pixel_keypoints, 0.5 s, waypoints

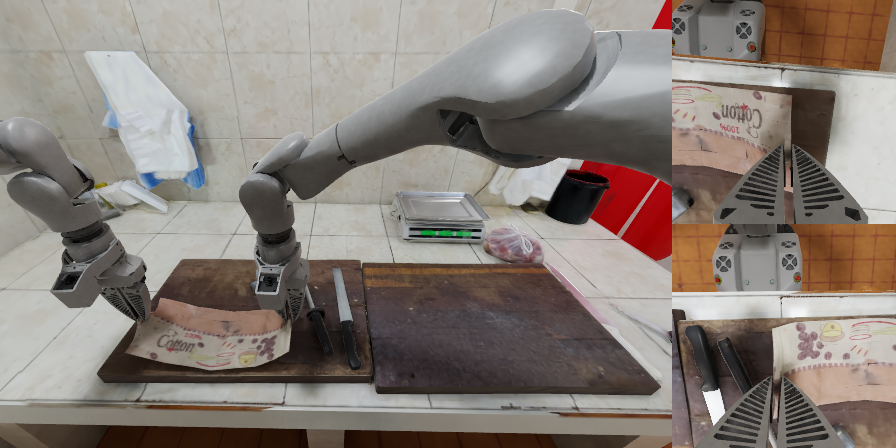R -105 211 624, 1 80 60, -100 -2 4, 8. L -450 210 626, -1 81 59, -100 4 -7, 8. Base. Camera 643, 0 -84 -54

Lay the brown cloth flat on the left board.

R450597523461647520452647519 L284596522303646522311646521 B500500501
